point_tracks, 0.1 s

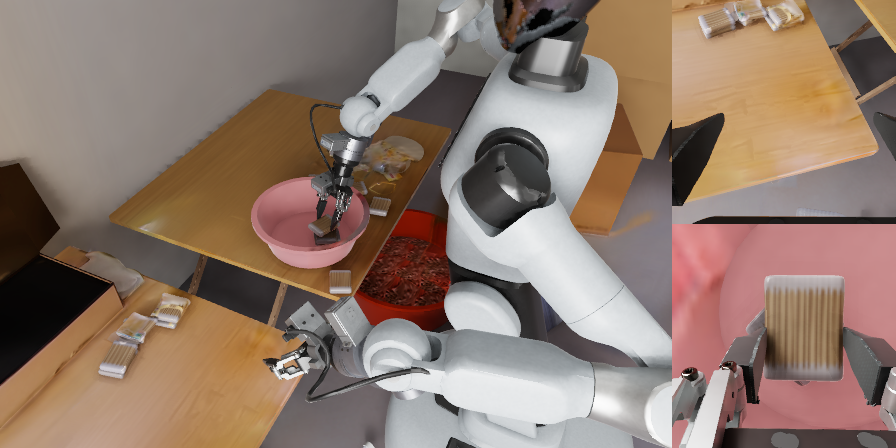R -27 -5 1403, -29 88 38, -67 -47 58, 52. L -96 217 963, -63 11 77, 64 -50 59, 98. Camera 970, 0 -76 -65
0: (339.0, 181.0, 1.357)
1: (334.7, 228.7, 1.382)
2: (316.9, 215.9, 1.424)
10: (323.2, 348.2, 0.870)
11: (304.9, 323.6, 0.997)
12: (259.6, 365.0, 0.928)

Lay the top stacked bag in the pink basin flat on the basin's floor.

0: (319.1, 184.3, 1.337)
1: (317.1, 231.8, 1.365)
2: (299.5, 222.7, 1.393)
